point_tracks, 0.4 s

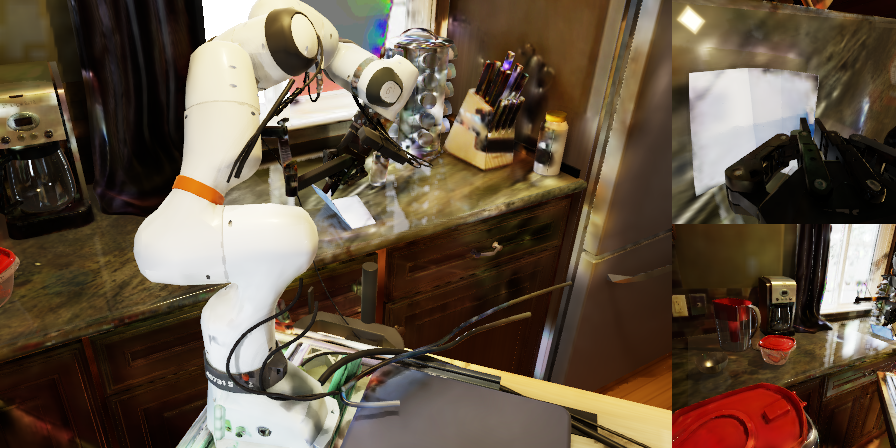R -16 -84 1411, -52 83 20, -75 -34 -56, 9. Camera 708, 0 -87 -49
0: (355.8, 147.0, 1.387)
1: (333.9, 191.6, 1.419)
2: (325.0, 187.1, 1.403)

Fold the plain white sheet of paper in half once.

0: (356.1, 146.2, 1.388)
1: (333.1, 190.2, 1.418)
2: (326.7, 187.1, 1.406)
